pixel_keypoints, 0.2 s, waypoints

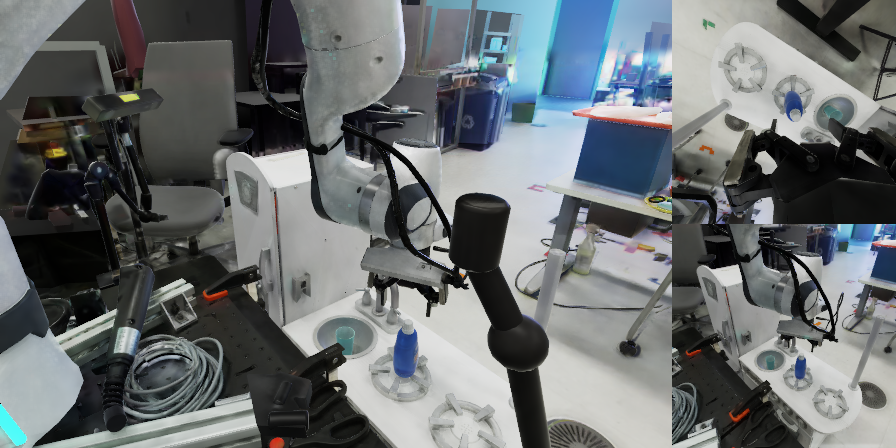R 141 171 790, 4 87 49, -92 -17 36, 87. Camera 677, 0 -91 -42

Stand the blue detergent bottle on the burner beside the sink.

R573553500596636501544617500
